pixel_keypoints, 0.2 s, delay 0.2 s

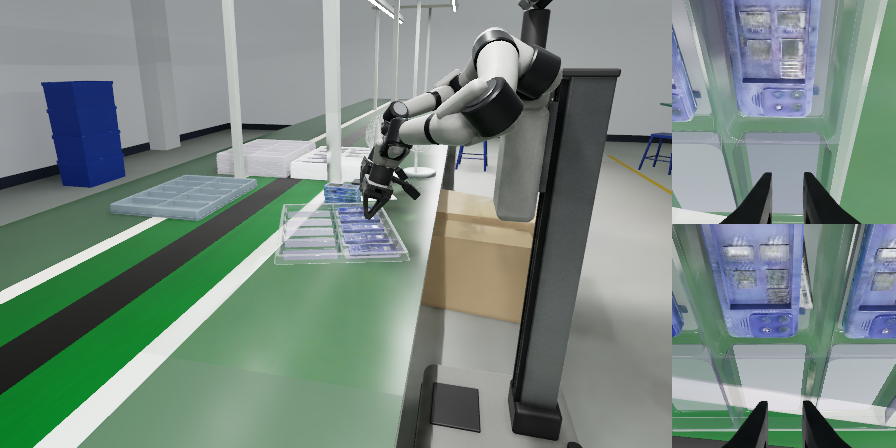R 85 -113 1455, -42 87 26, 7 32 -95, 14. L 84 -26 1205, -27 91 32, 5 34 -94, 13. Camera 477, 0 -95 -32

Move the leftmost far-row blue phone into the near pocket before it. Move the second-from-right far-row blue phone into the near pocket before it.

R544395500527446498529448504 L546421499534489494532482501
